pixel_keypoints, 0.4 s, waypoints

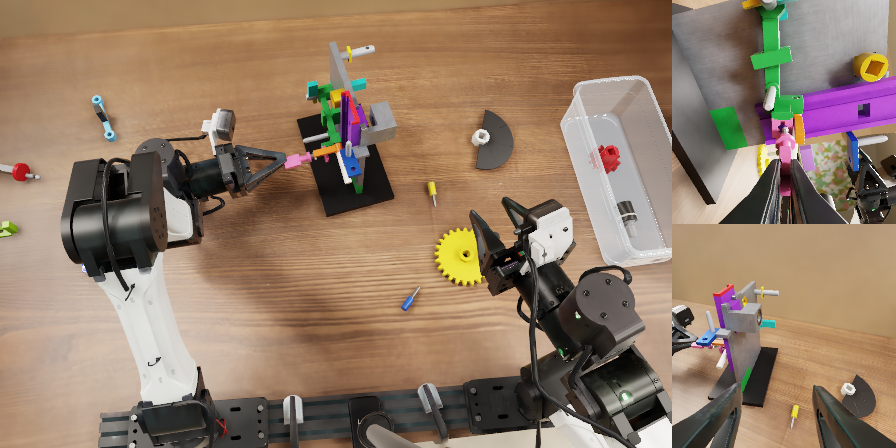R 199 -14 704, -40 -79 47, 91 -38 15, 44. L -93 -103 888, 96 -27 10, 5 -18 -98, 7. Camera 891, -1 -37 -93

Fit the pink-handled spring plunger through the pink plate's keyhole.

R710602499631499498678468499 L372433502444402505445408499
